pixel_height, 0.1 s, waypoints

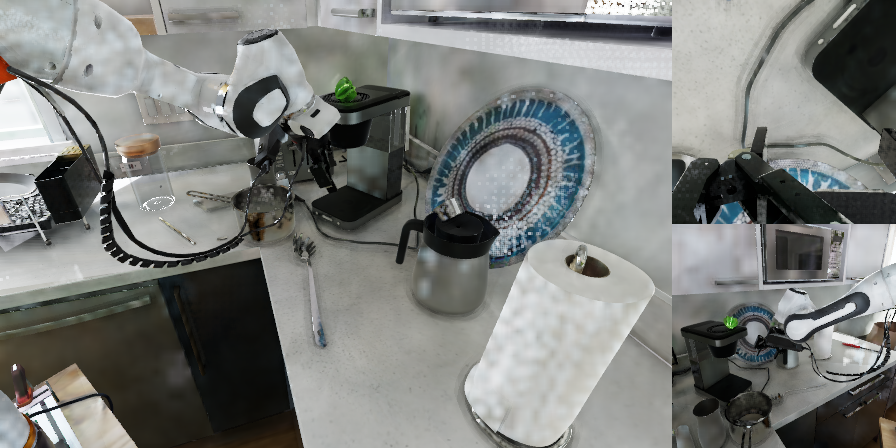R -16 346 765, 33 89 33, -1 -34 94, 81. Camera 548, -1 52 85, 100 3 0

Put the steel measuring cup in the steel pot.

R354180220515544505500
